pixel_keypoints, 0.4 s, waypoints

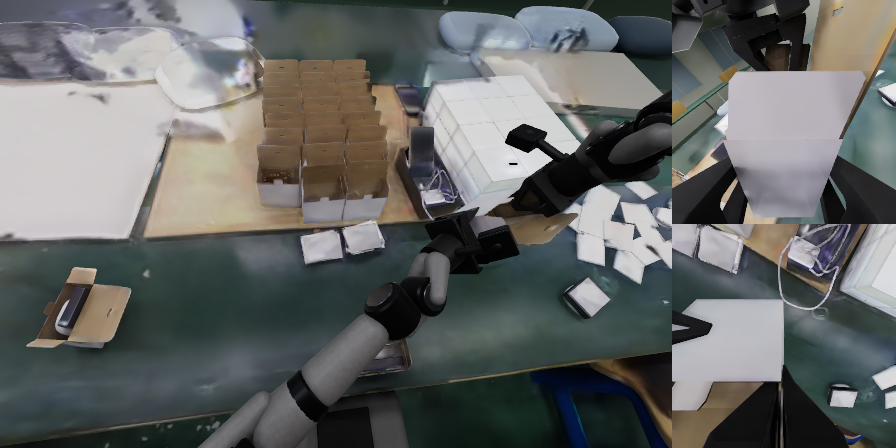R 334 -35 532, -19 36 91, 81 -47 35, 2. L 263 0 534, 77 -45 45, 47 88 8, 51. Camera 694, 10 -49 -87

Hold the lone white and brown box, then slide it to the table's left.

R745421501676478496687465506 L604549497652522496636476496
